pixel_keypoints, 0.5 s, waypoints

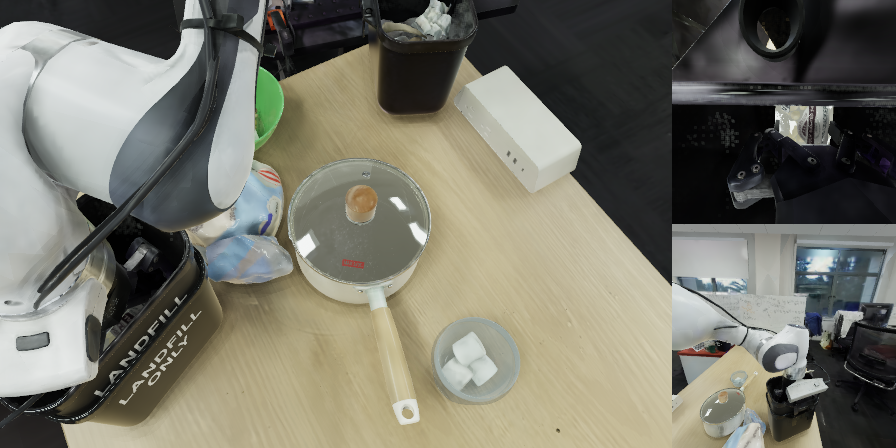R -214 114 546, -2 44 90, 57 -74 37, 83. Camera 632, 0 -45 -89

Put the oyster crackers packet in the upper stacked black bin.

R253605508267720505333608503
